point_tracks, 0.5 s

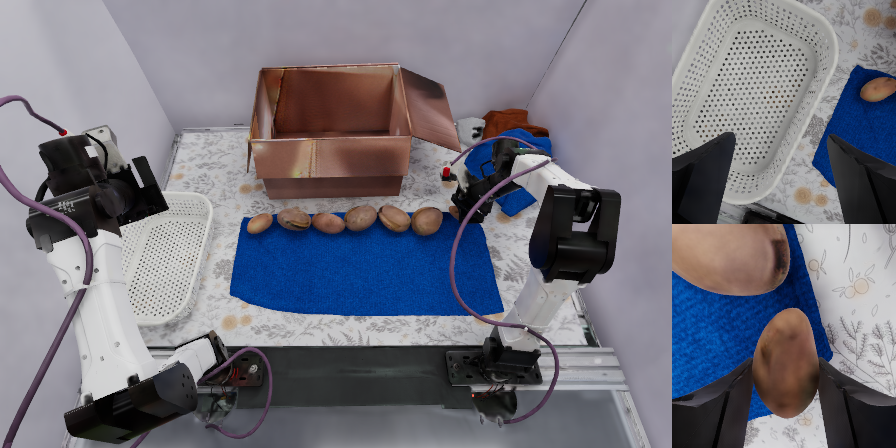R 341 -29 939, -43 29 86, 42 -77 47, 42. L -375 -33 670, -27 -23 94, 92 -35 18, 69. Camera 852, -2 -51 -86
0: (500.5, 197.2, 0.837)
1: (460.5, 222.1, 0.925)
2: (466.2, 204.6, 0.954)
10: (120.2, 220.0, 0.558)
11: (162.9, 198.8, 0.679)
12: (115.2, 214.5, 0.662)

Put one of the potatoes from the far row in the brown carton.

0: (503.9, 165.7, 0.746)
1: (457.3, 179.6, 0.846)
2: (460.6, 173.7, 0.853)
10: (120.2, 220.0, 0.558)
11: (163.0, 198.7, 0.679)
12: (115.1, 214.5, 0.662)
